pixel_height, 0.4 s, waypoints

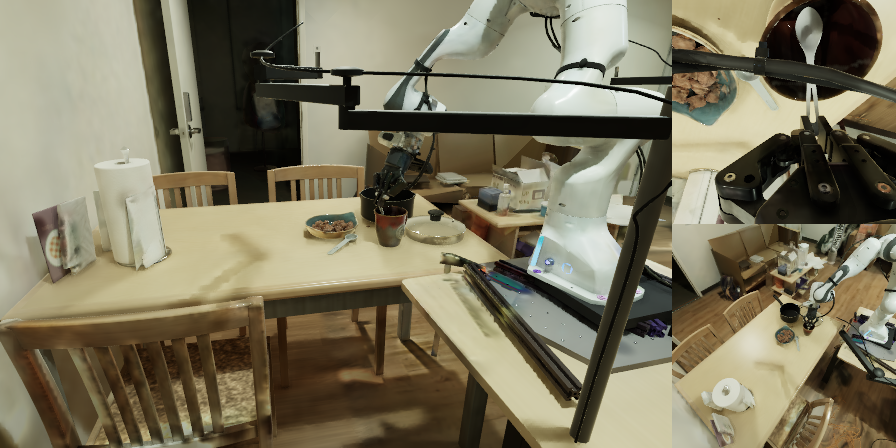R 132 358 1135, -42 85 -32, 58 -1 -81, 12. Camera 509, 0 35 94, 100 0 0

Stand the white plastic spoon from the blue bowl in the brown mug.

R380203149501499499488
